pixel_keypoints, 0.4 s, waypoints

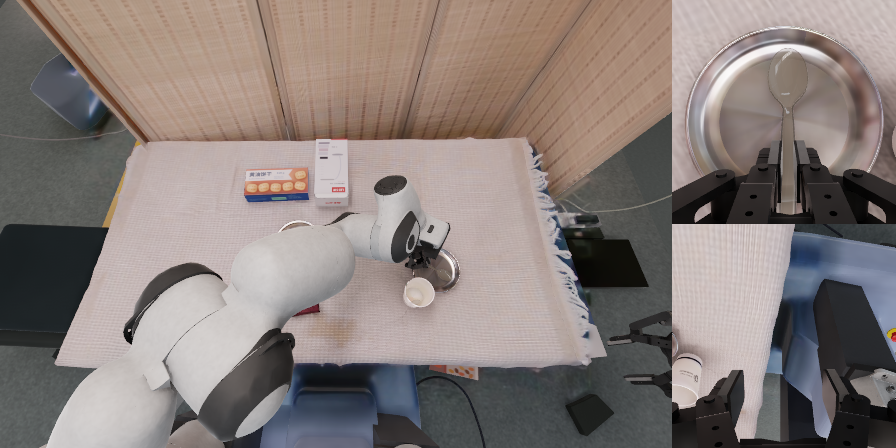R 518 240 535, -48 43 77, 16 90 -40, 49. L 252 105 853, 43 57 70, -51 79 -33, 8. Camera 862, -2 -40 -92

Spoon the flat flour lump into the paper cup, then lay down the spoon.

R875691500778669502801737498 L578521500587559502590551499
